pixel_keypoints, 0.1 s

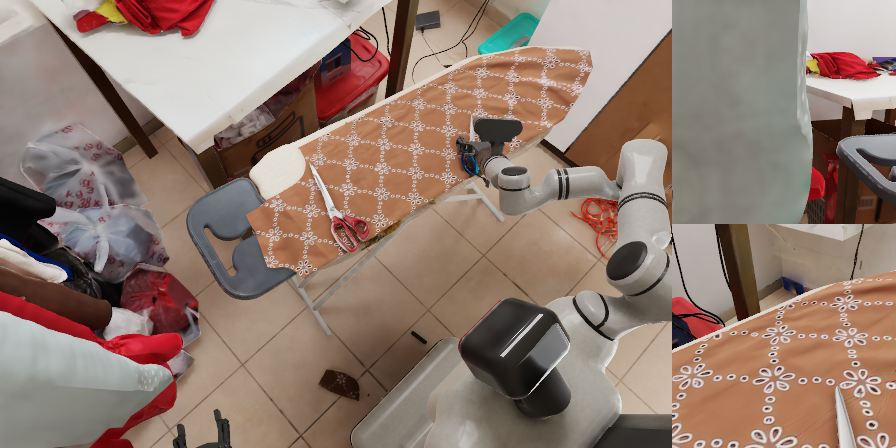R 346 -209 1195, 1 -43 90, 100 6 1, 49. L -249 368 862, -34 -73 59, 93 -34 12, 62. Camera 1034, 0 -37 -93

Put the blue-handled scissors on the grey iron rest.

R648399501624376501648379501
